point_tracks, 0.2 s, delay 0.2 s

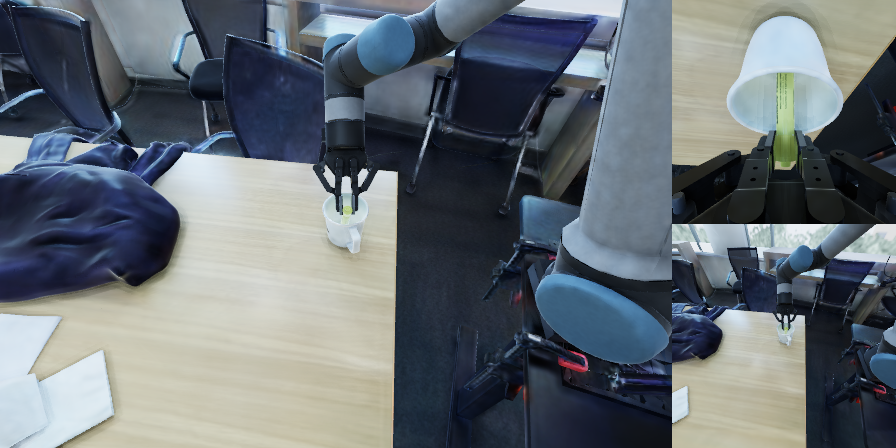R 21 -38 638, 3 99 12, 100 -3 4, 16. Camera 576, 1 -65 -76
0: (345.4, 142.1, 0.624)
1: (337.6, 204.9, 0.637)
2: (356.0, 204.4, 0.639)

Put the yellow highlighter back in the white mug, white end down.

0: (345.5, 145.4, 0.631)
1: (333.7, 207.7, 0.642)
2: (360.0, 206.9, 0.644)
